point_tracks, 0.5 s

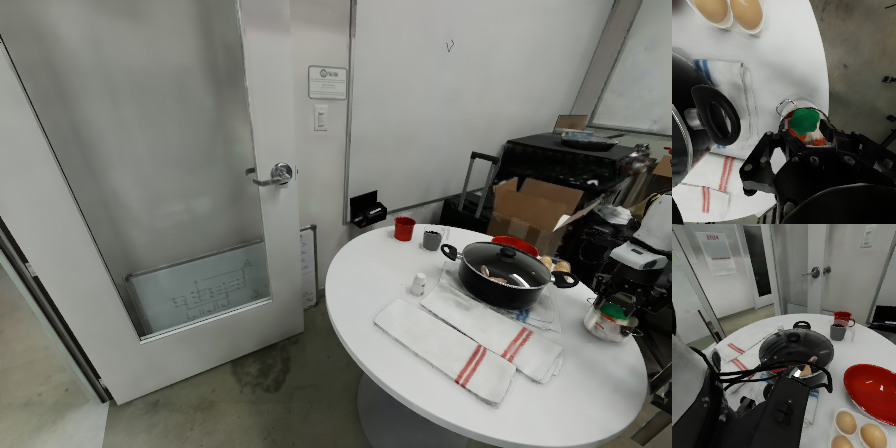R 764 235 745, -2 88 47, 86 25 -44, 54. Camera 605, 3 -88 -47
0: (636.8, 274.8, 0.688)
1: (595.7, 304.3, 0.761)
2: (631.2, 314.8, 0.728)

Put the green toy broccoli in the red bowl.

0: (636.1, 274.9, 0.689)
1: (605.3, 307.2, 0.752)
2: (619.9, 311.6, 0.739)
